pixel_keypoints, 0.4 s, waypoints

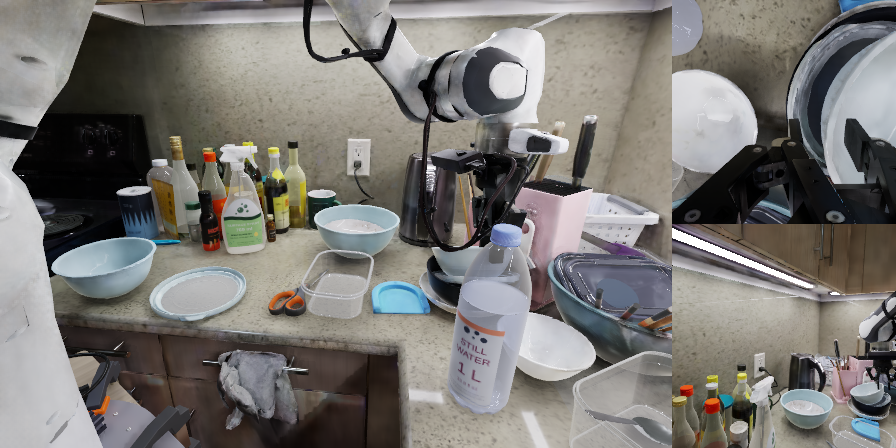R 271 50 607, 0 97 25, -5 -25 97, 36. Camera 400, 0 -93 -36

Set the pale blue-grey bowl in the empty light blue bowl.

R661445498661555504643535510
